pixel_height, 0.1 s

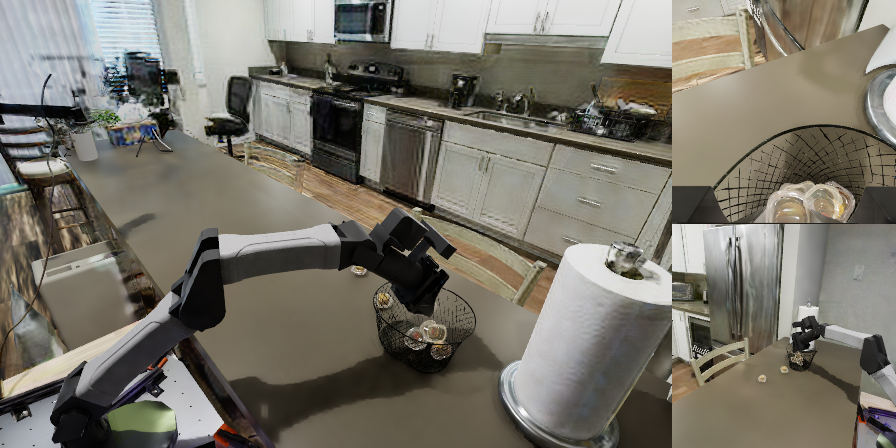R 197 493 553, 75 61 25, 30 1 -95, 34. Camera 578, 2 48 88, 100 -3 0

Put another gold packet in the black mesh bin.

R425312070498498500498
